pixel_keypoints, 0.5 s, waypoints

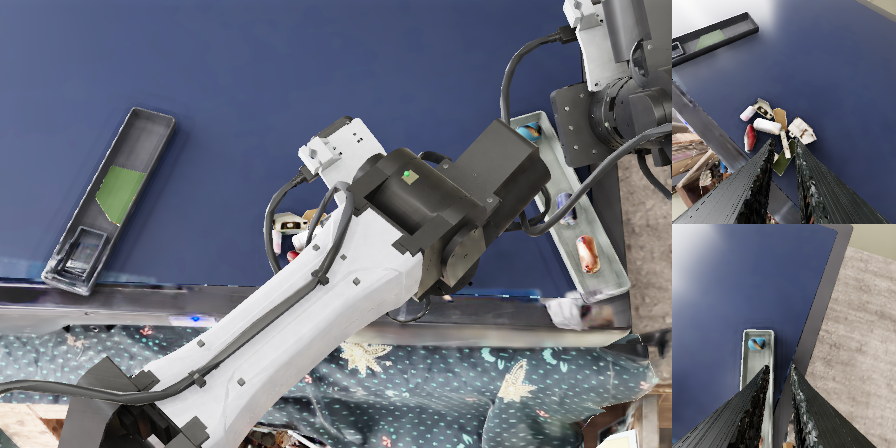R 223 -92 932, -11 -4 99, 96 -25 10, 24. L 12 0 905, -33 -11 94, 80 -56 21, 24. Camera 940, -5 -50 -87

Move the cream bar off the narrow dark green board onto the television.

R825329475742341477785324477 L573549535536509531497548528
